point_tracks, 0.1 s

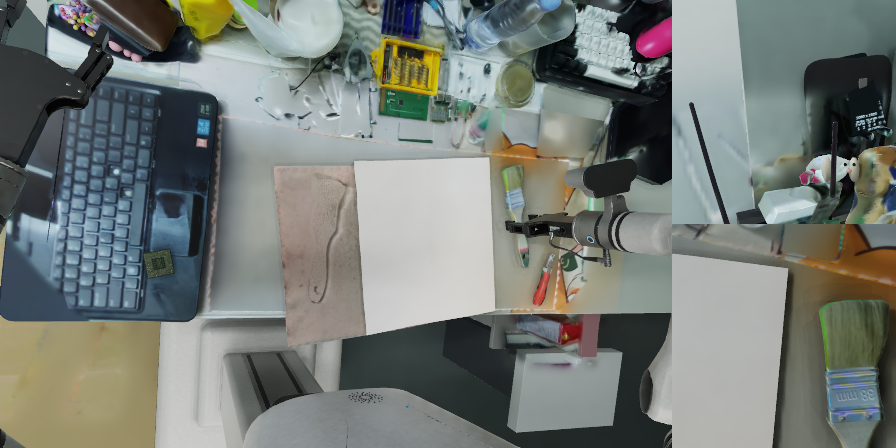R 352 -2 843, -31 -7 95, 93 -22 29, 47. L -252 -181 408, 22 -93 29, 88 32 36, 63. Camera 712, 32 7 -95
0: (576.1, 227.6, 0.729)
1: (509.1, 226.8, 0.833)
2: (538.0, 219.1, 0.852)
10: (-0.1, 140.8, 0.373)
11: (106.4, 46.1, 0.423)
12: (6.2, 2.1, 0.393)

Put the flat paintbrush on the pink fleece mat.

0: (574.5, 227.3, 0.732)
1: (508.0, 226.7, 0.836)
2: (536.7, 219.0, 0.855)
